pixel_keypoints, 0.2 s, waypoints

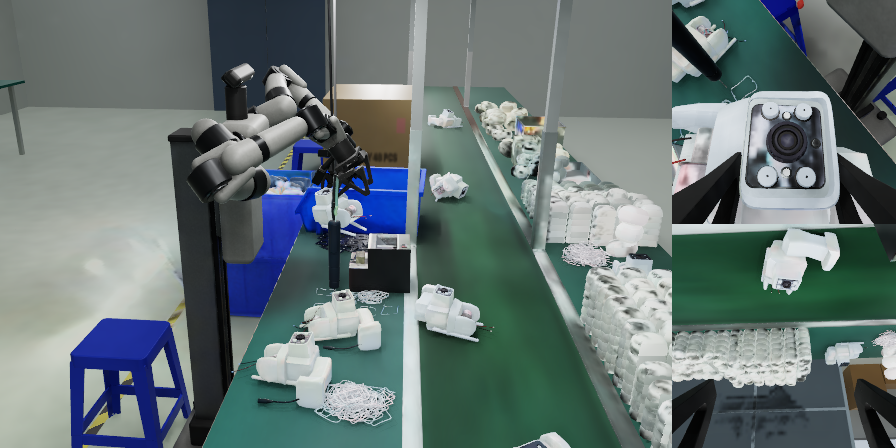R 80 -98 1644, 58 79 22, 14 -36 92, 89. L -18 -94 1997, -37 86 -34, -78 -10 61, 53. Camera 870, 0 -94 -34

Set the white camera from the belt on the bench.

L503415506481462506494464510
